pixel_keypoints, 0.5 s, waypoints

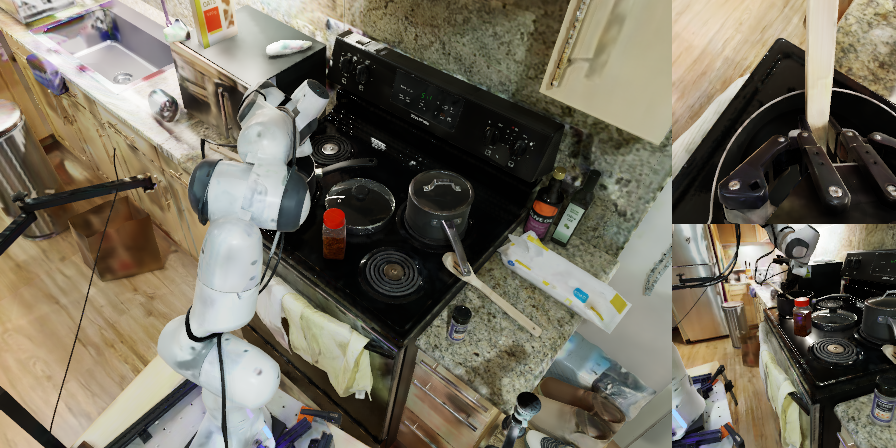R -225 -165 1510, -53 50 68, 14 -74 66, 21. Camera 1167, 0 -67 -74

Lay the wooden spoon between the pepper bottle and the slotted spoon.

R433334401421387416423380408
